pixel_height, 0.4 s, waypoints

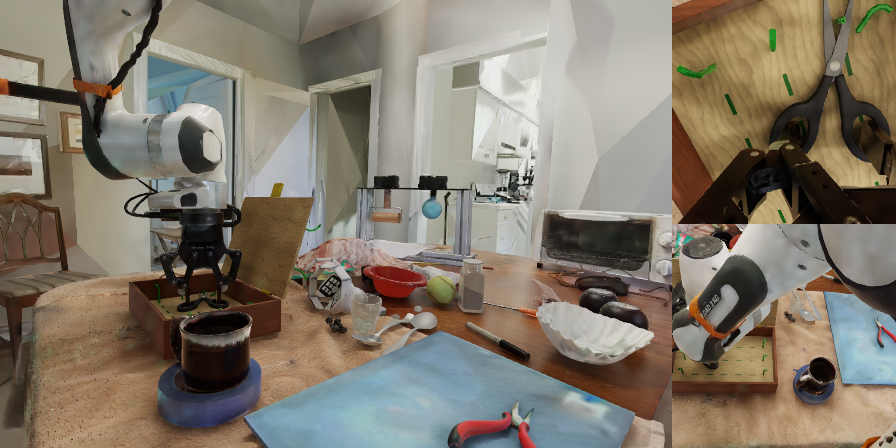R -238 205 624, 2 100 -2, 94 -1 35, 45. Camera 233, 0 9 100, 100 -3 0

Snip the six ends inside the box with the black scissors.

R204301027500500500503
